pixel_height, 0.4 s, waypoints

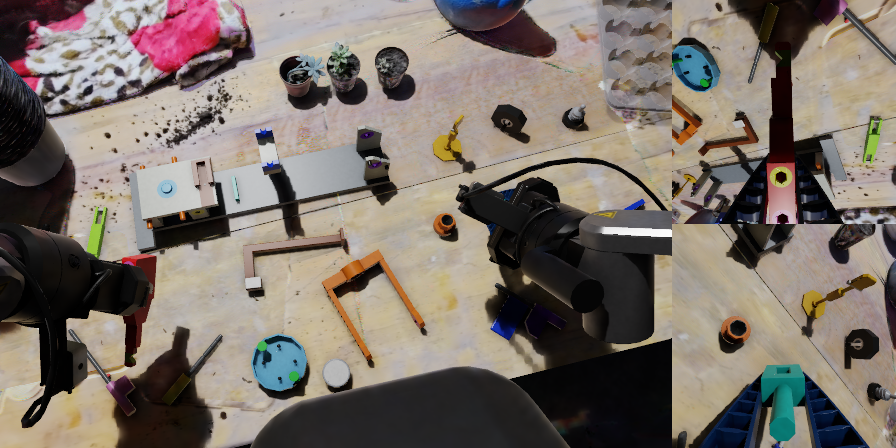R 236 770 274, -17 83 53, 41 -43 80, 34. L -250 698 144, 22 97 10, -96 20 18, 20. Camera 841, 0 95 31, 100 0 0

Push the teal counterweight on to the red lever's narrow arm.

R487208079511454488466 L141287134480455491480
